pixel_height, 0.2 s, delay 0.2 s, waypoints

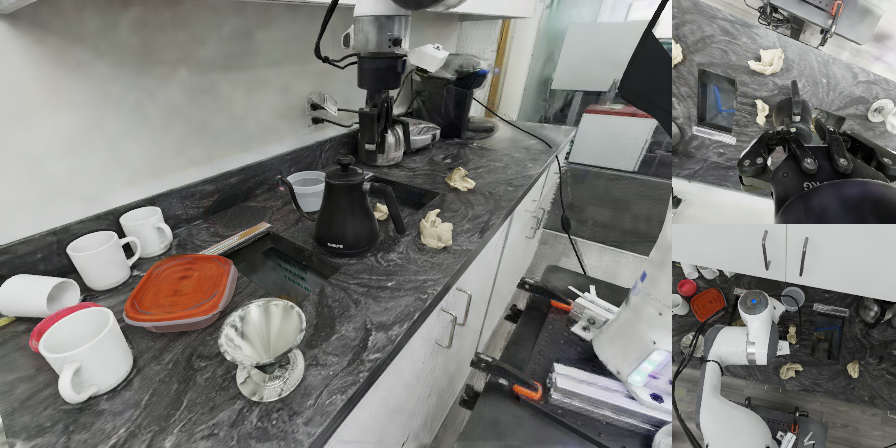R 68 191 596, -1 100 0, -38 0 -93, 49. Camera 402, -2 50 87, 100 4 0

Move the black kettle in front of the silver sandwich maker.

R374155208502500502501
